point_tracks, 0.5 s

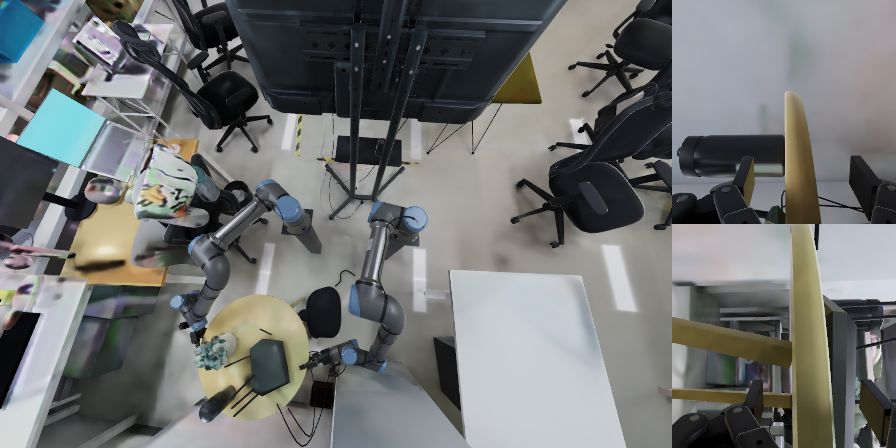R -183 760 1189, -95 32 -5, -5 -30 -95, 66. L -745 693 1240, 34 90 -28, 5 29 96, 66. Camera 2058, -5 -29 -96
0: (323.1, 357.9, 1.195)
1: (303.4, 363.3, 1.230)
2: (300.2, 368.3, 1.148)
10: (199.2, 325.8, 1.274)
11: (207.3, 346.0, 1.281)
12: (197.8, 349.8, 1.198)

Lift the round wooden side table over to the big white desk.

0: (323.1, 357.8, 1.196)
1: (303.3, 363.5, 1.228)
2: (300.4, 368.2, 1.151)
10: (199.4, 325.3, 1.274)
11: (207.2, 345.6, 1.277)
12: (198.2, 349.1, 1.201)
